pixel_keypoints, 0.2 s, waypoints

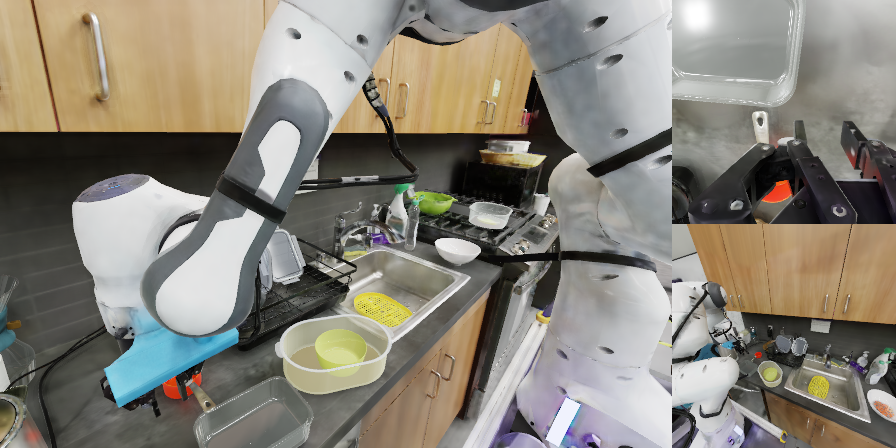R -254 266 493, -6 89 45, -74 27 -62, 35. Camera 547, 6 -95 -32

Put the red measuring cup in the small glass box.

R325656583356727565317760556
